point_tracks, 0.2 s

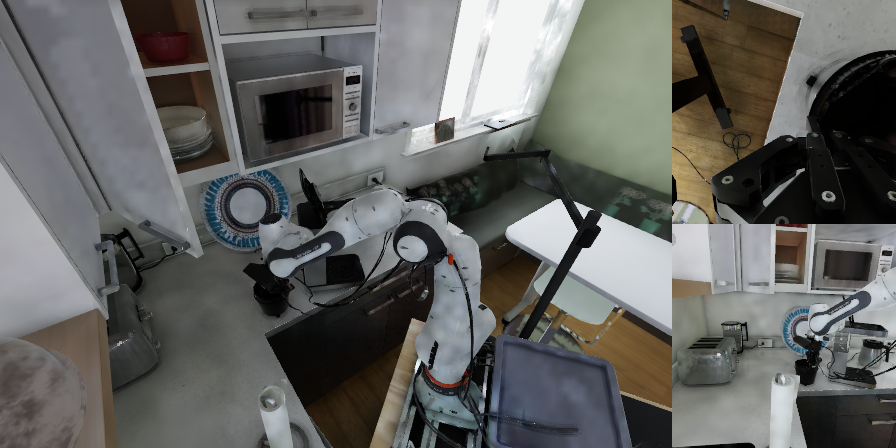R -199 265 1169, 0 82 57, -75 -38 54, 4. Camera 1208, 0 -80 -60
0: (278.8, 271.8, 1.100)
1: (284.4, 297.1, 1.162)
2: (280.1, 293.9, 1.175)

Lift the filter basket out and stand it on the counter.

0: (280.5, 276.1, 1.103)
1: (285.7, 300.2, 1.169)
2: (282.2, 297.4, 1.180)
